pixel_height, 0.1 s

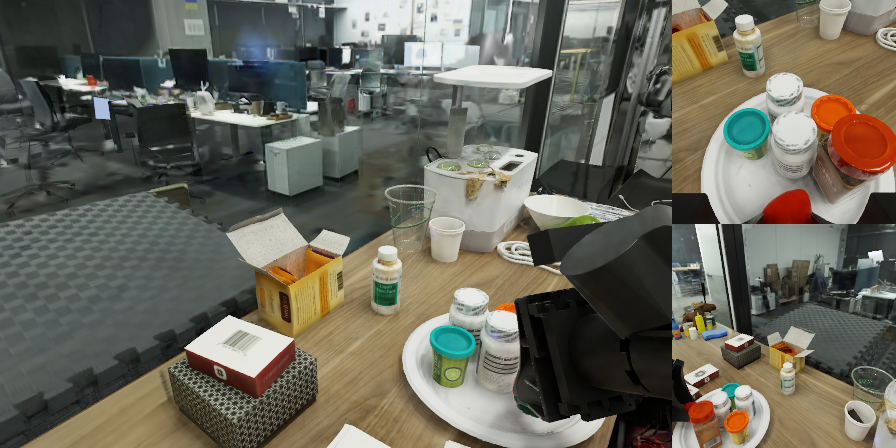R 192 320 326, -22 58 78, 96 1 26, 36. Camera 374, -1 39 92, 100 1 0

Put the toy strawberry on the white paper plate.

R540409031498500497495
